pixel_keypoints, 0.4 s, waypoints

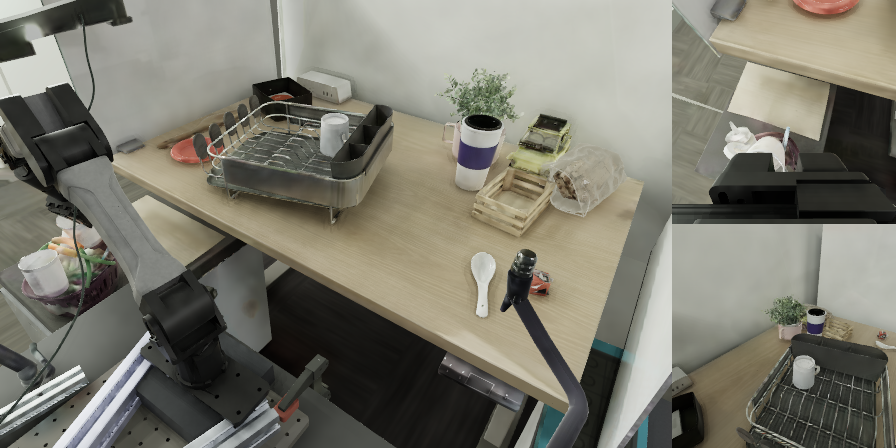R -547 -1 970, 13 34 93, 95 21 -21, 4. Camera 784, 1 -79 -61

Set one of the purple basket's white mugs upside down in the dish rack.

R184400408191436403201440415
